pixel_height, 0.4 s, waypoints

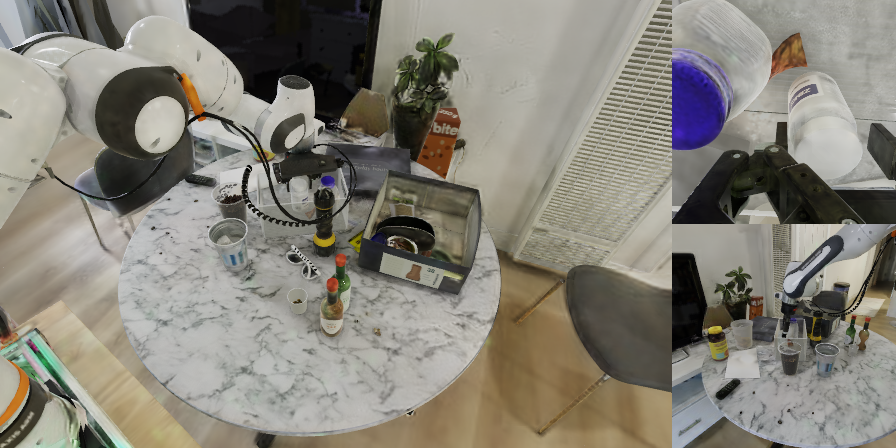R -98 668 843, -4 99 16, -97 0 -23, 62. Camera 762, 1 70 72, 100 -2 0

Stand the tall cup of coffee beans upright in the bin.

R292169163499516503495
